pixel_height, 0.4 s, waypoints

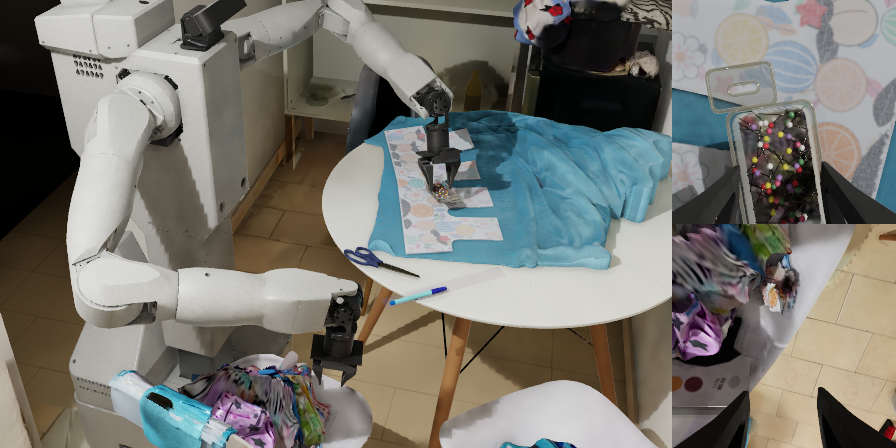R -9 1176 1152, -13 99 2, 99 13 -7, 42. L 267 1055 1714, 8 93 -37, -98 0 -21, 49. Camera 1140, 0 56 83, 100 0 0

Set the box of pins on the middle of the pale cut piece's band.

R347336047498450492492 L425167079500532501457
